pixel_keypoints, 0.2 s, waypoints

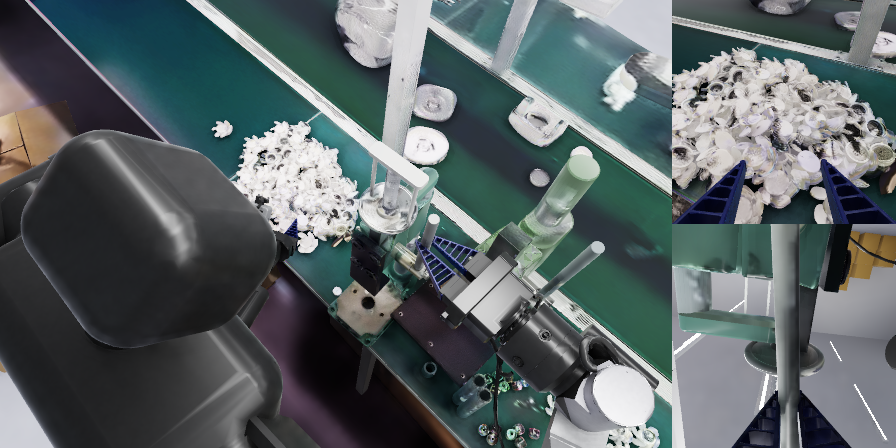R 120 25 714, -67 -64 38, -73 65 -20, 14. L -115 -14 1109, 32 -58 74, 94 31 -17, 59. Camera 1062, 0 -47 -88

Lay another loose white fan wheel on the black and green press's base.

R655620500592521498582536502 L433571500475524497438505498
